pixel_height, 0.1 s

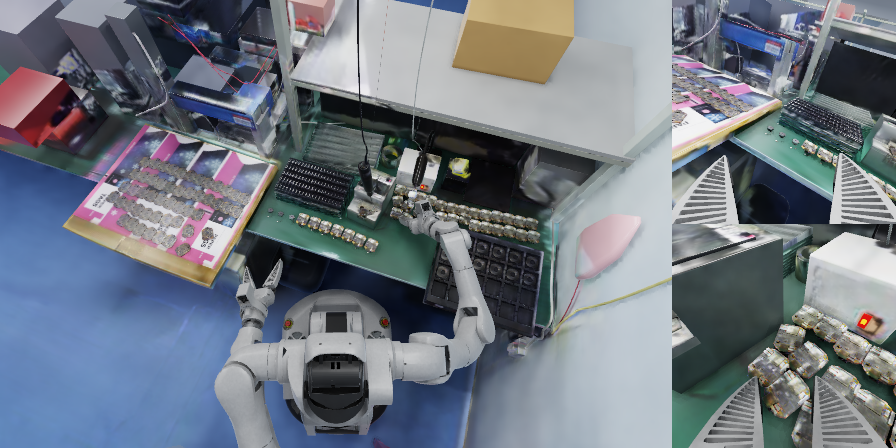R 297 1353 737, -23 74 62, 94 0 35, 61. L -266 1229 464, 0 35 94, 95 -29 11, 119. Camera 1406, 0 89 46, 100 1 0

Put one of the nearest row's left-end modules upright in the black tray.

R408215055501500500499
